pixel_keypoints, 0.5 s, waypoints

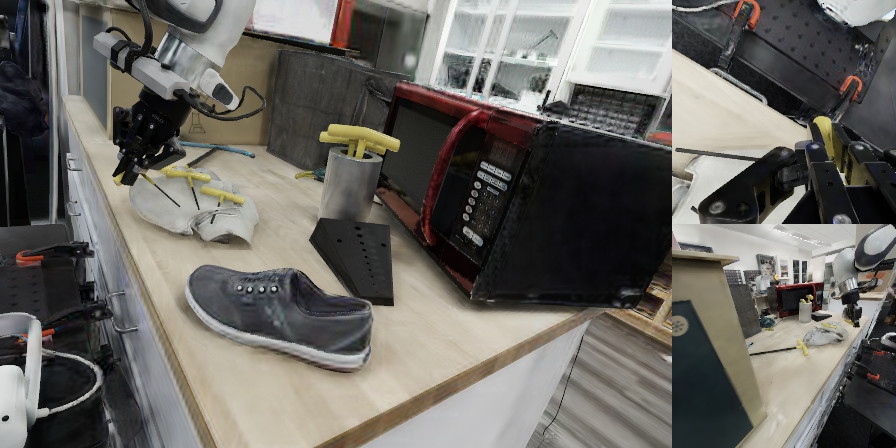R -326 -77 615, -55 83 14, -81 -56 19, 14. Camera 307, 18 -91 -38

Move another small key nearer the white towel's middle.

R359342597316429544308421542
